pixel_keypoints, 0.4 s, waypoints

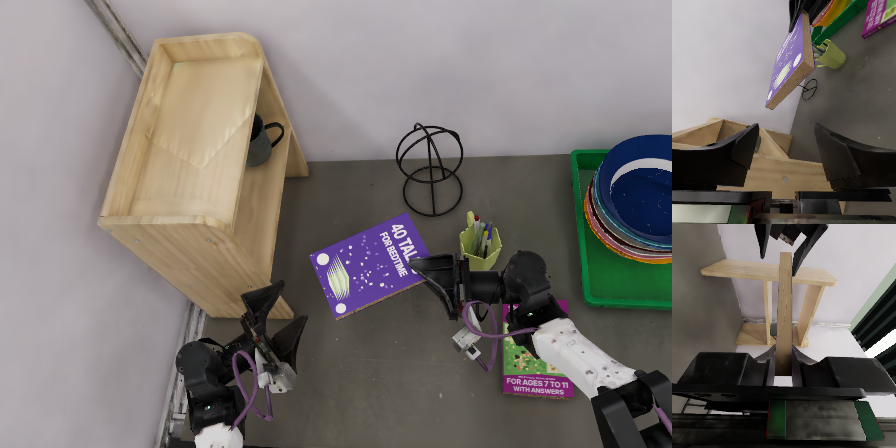R 141 80 941, -99 3 15, -15 -41 -90, 20. L -81 146 959, 83 -55 14, 40 74 54, 86. Camera 1154, -17 -46 -87

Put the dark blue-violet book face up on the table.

R646570526579576519578569540 L403677501471651498447593498
